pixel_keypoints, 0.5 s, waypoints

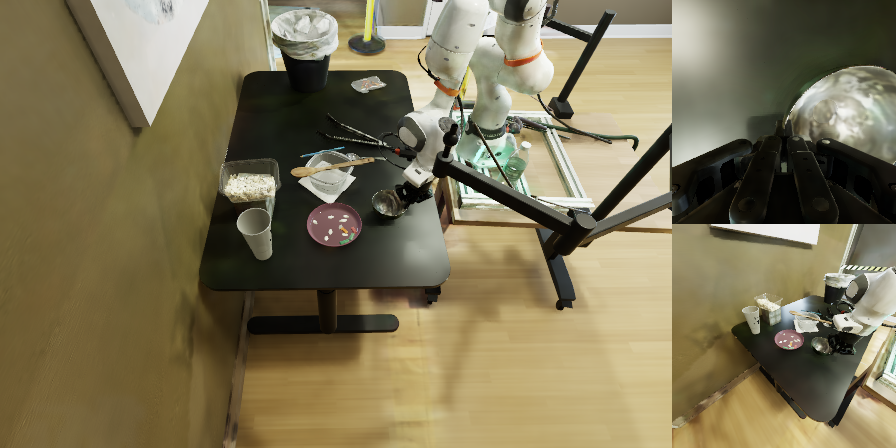R 240 -65 1281, -19 57 80, -98 -12 -15, 3. Camera 1037, 0 -60 -80

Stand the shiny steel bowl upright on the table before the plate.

R583439500573474498568474500
